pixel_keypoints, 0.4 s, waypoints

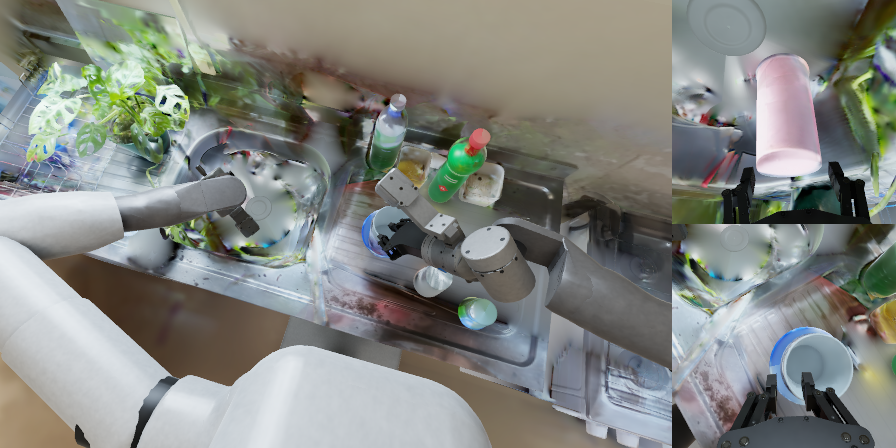R 101 17 625, -37 -13 92, 70 -68 19, 24. L -315 -97 845, -37 -14 92, -74 64 -21, 71. Camera 923, 0 -31 -95

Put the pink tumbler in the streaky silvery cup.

R591530500543527499560501501 L383446545366461538395428539
